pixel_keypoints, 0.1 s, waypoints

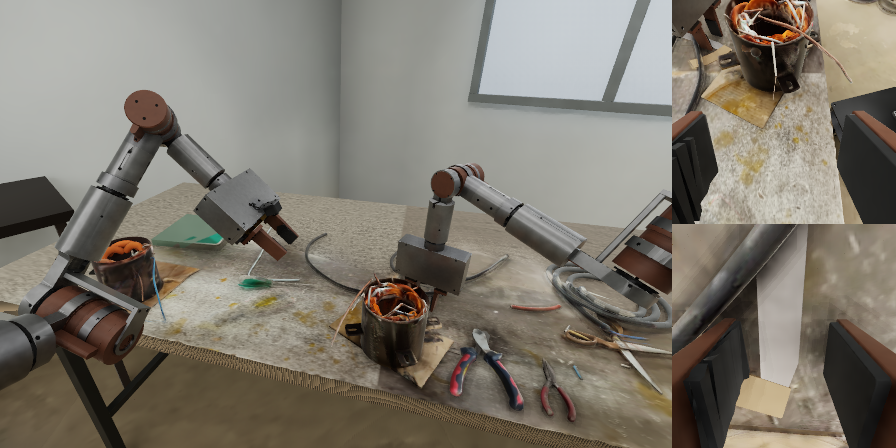R 205 178 739, -1 90 44, 82 27 -51, 34. L -96 35 586, 71 69 15, -24 43 -87, 50. Base. Camera 503, 1 -90 -44

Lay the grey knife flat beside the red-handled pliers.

R596549500579609497597621503 L399460499439545495455515503 B500500500
